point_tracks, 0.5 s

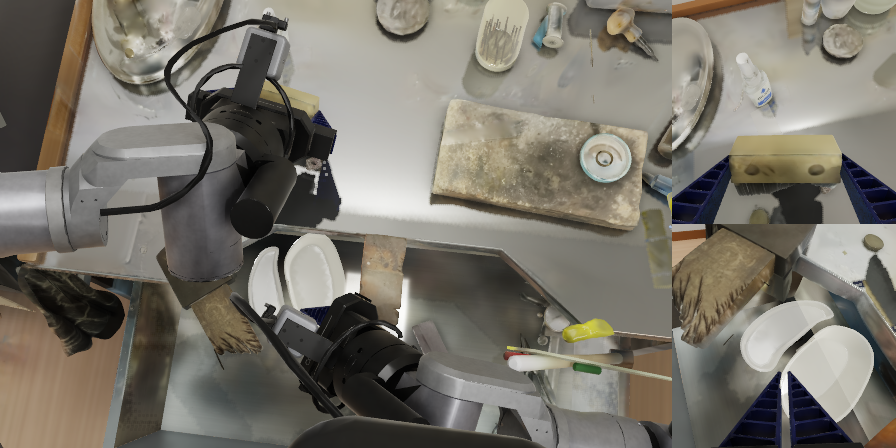R -40 115 897, -53 -25 81, 46 -89 3, 8. L -68 -141 846, 17 -47 87, 96 29 -4, 96. Camera 861, -3 -25 -97
0: (357.2, 354.2, 0.800)
1: (298.4, 326.5, 0.897)
2: (309.0, 306.2, 0.898)
10: (249.2, 141.4, 0.742)
11: (325.3, 117.5, 0.844)
12: (230.3, 89.3, 0.848)

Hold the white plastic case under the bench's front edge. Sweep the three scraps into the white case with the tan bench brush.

0: (348.4, 351.8, 0.815)
1: (294.4, 313.4, 0.911)
2: (302.7, 299.9, 0.910)
10: (248.8, 141.2, 0.742)
11: (308.5, 112.5, 0.844)
12: (246.6, 94.1, 0.847)
